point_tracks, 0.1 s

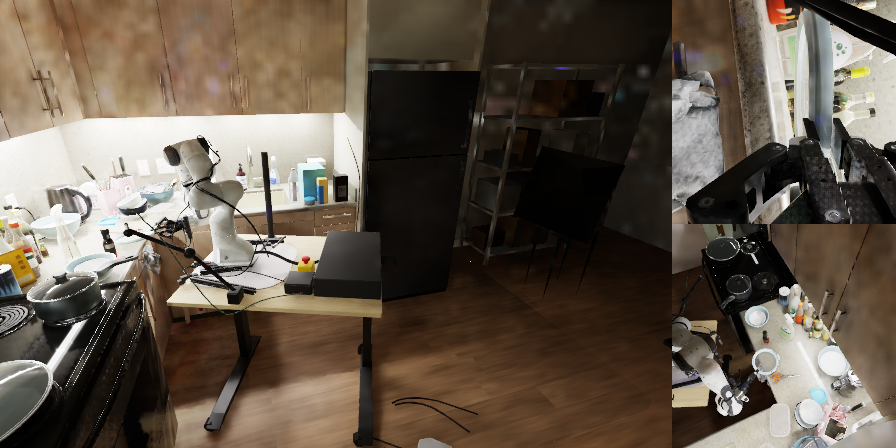R -1007 43 1825, -72 28 -64, -11 -95 -29, 16. Camera 792, 0 -92 -39
0: (175.4, 225.5, 1.901)
1: (153.9, 234.8, 1.830)
2: (152.1, 228.7, 1.819)

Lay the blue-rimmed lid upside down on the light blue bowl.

0: (179.0, 213.9, 1.871)
1: (157.5, 221.6, 1.791)
2: (156.0, 218.3, 1.792)
